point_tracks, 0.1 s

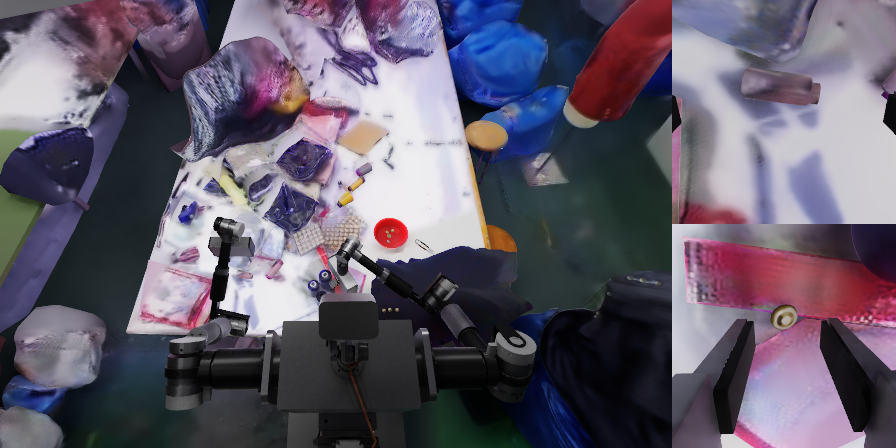R 26 260 1439, 1 50 87, -50 -75 43, 27. L -394 146 1407, -1 50 87, 100 0 1, 82. Camera 1415, -2 -50 -87
0: (342.4, 275.5, 1.334)
1: (345.2, 290.7, 1.428)
2: (339.4, 281.4, 1.449)
10: (232.3, 246.8, 1.302)
11: (252.2, 259.6, 1.407)
12: (227.2, 259.6, 1.406)

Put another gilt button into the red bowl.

0: (342.2, 276.5, 1.343)
1: (345.1, 291.4, 1.437)
2: (339.4, 282.4, 1.457)
10: (232.3, 246.7, 1.302)
11: (252.2, 259.6, 1.407)
12: (227.2, 259.6, 1.406)
